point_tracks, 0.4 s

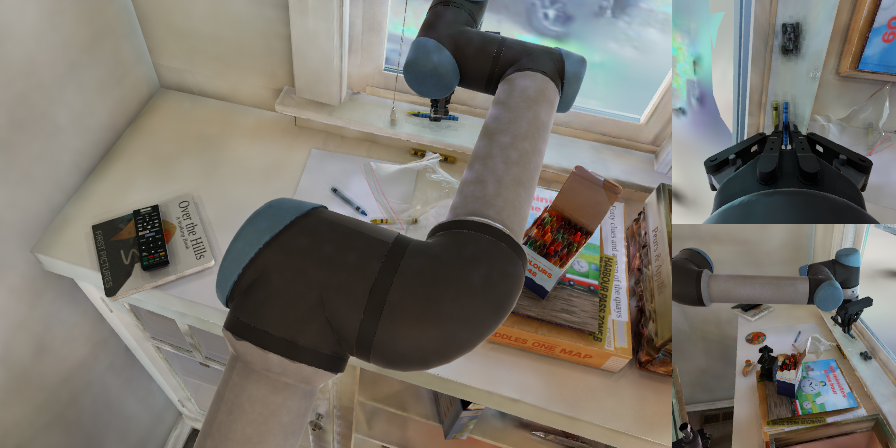R 186 -209 974, 3 44 90, -13 89 -43, 7. Camera 770, 0 -60 -80
0: (447.0, 65.1, 0.866)
1: (437.0, 105.1, 0.980)
2: (436.2, 117.0, 0.968)

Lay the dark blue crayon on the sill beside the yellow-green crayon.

0: (446.1, 70.6, 0.875)
1: (436.4, 111.2, 0.987)
2: (435.8, 119.9, 0.979)
